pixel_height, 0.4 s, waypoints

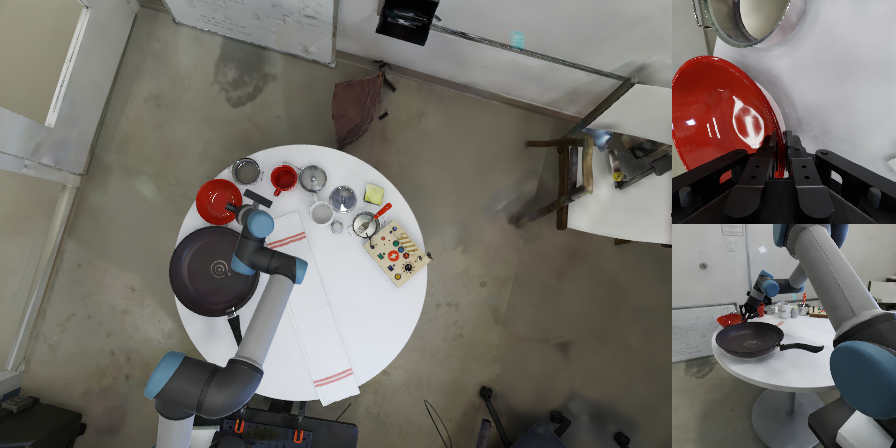R -342 1466 122, -44 87 21, 78 49 -38, 6. Camera 1508, 0 100 5, 100 0 0

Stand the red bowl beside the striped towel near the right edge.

R238213098500501500494
